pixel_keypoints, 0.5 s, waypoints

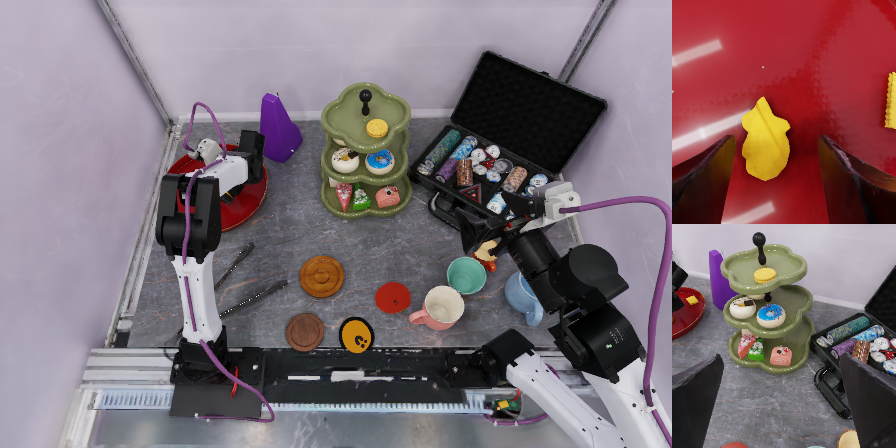R 245 -34 671, -36 -83 43, 93 -31 18, 87. L -312 -103 1122, -72 0 70, 39 -82 41, 60. Camera 954, -3 -49 -87

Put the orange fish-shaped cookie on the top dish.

R688565500619484500675455500 L414447513396435514381470508
